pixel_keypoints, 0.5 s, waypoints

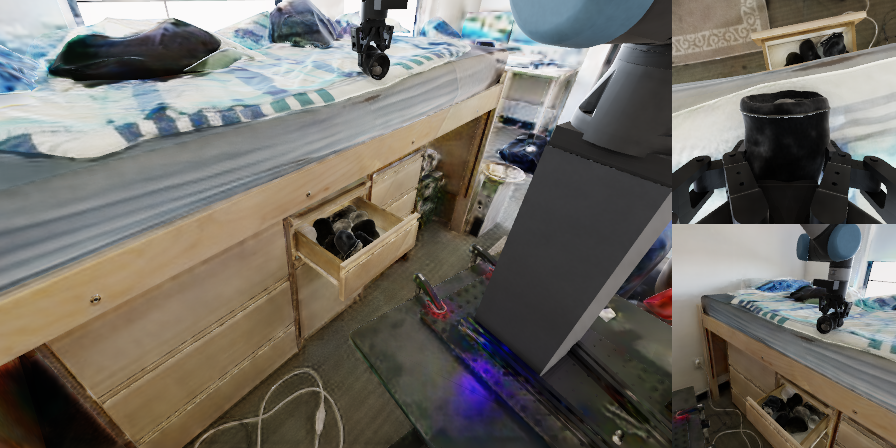R 100 -470 946, -1 81 59, -82 33 -46, 54. Camera 168, 2 -81 -59

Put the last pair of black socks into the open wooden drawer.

R539182496539256486531257508
